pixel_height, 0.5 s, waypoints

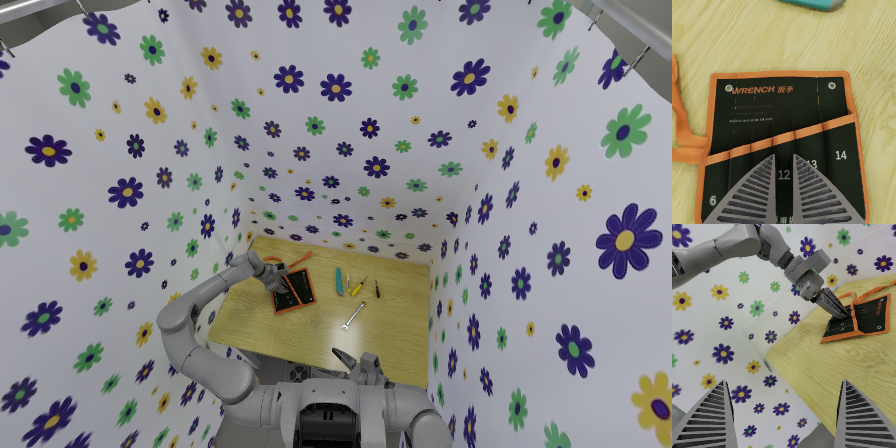R -50 1109 232, -86 30 42, 52 57 64, 119. L -258 1254 583, 29 95 8, 28 0 -96, 16. Camera 1293, -1 79 62, 100 1 0

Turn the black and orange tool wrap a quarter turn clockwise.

R325360185500500500500 L284290038501534500485
